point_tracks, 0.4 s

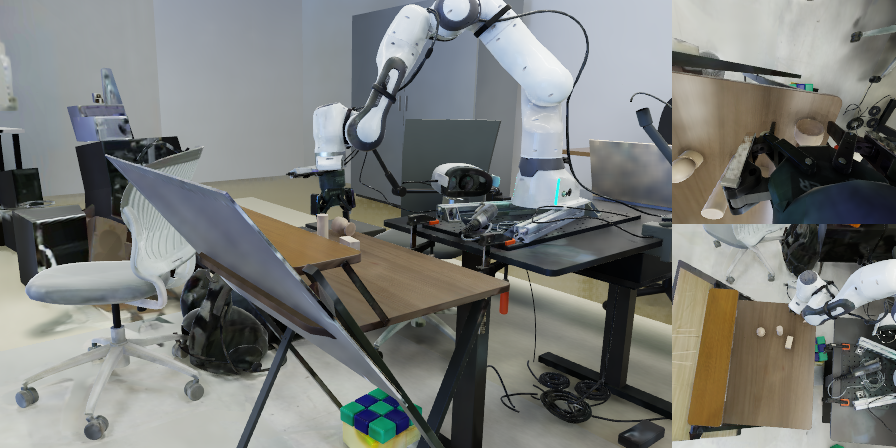R -3 9 1624, 6 98 19, 73 -17 66, 89. Camera 391, 0 -97 -22
0: (332.4, 185.7, 1.602)
1: (320.7, 230.3, 1.589)
2: (348.3, 223.8, 1.660)

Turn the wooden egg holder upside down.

0: (352.6, 185.0, 1.560)
1: (328.1, 225.0, 1.580)
2: (355.2, 219.1, 1.652)
